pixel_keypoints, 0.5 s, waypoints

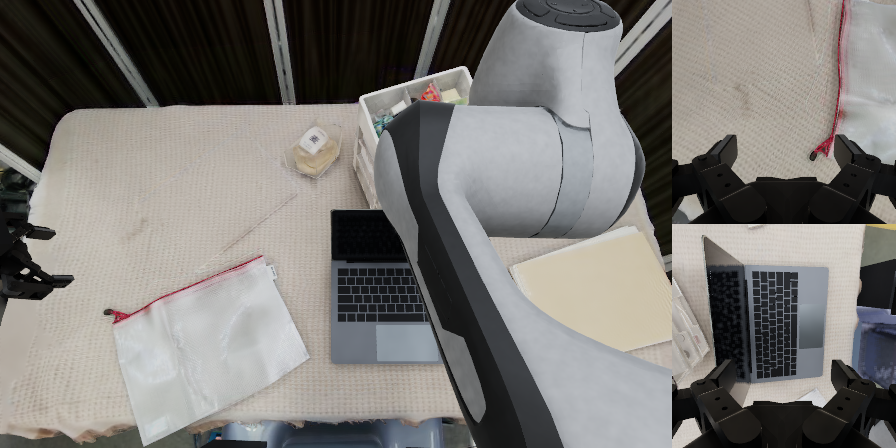R 161 16 561, 0 51 86, 0 86 -51, 85. L -461 55 659, 29 15 94, 53 80 -29, 85. Camera 831, 0 -34 -94

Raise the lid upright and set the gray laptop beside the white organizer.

done
